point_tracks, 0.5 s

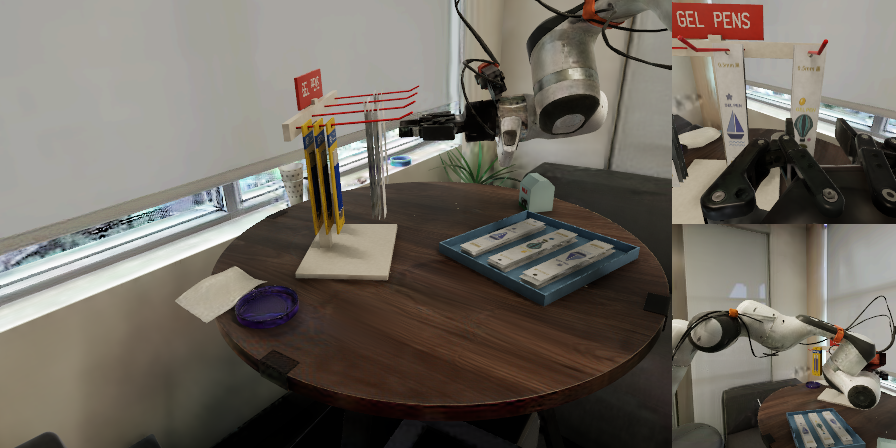R 135 -187 873, -98 5 21, 17 -43 89, 47. Camera 386, -9 -91 -39
0: (468.1, 122.7, 0.847)
1: (403.9, 132.9, 0.843)
2: (405.2, 124.8, 0.902)

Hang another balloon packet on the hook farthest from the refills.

0: (508.9, 108.9, 0.790)
1: (452.0, 150.3, 0.792)
2: (443.4, 137.7, 0.849)
